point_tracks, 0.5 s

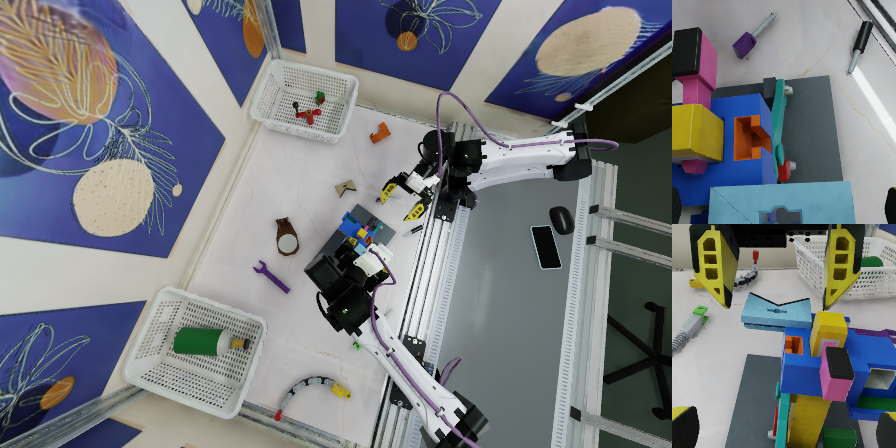R 161 -39 663, -61 79 1, -79 -61 4, 69. L 84 81 655, 41 -43 81, 75 66 -2, 84. Camera 847, -1 -23 -97
0: (422.1, 174.8, 0.661)
1: (408.2, 219.7, 0.661)
2: (382.1, 199.8, 0.665)
10: (351.3, 281.7, 0.559)
11: (381.6, 266.7, 0.654)
12: (352.6, 241.3, 0.657)

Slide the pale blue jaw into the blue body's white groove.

0: (422.2, 174.9, 0.661)
1: (408.4, 219.8, 0.661)
2: (381.9, 199.7, 0.664)
10: (350.4, 280.5, 0.560)
11: (379.4, 265.2, 0.658)
12: (350.0, 240.8, 0.659)
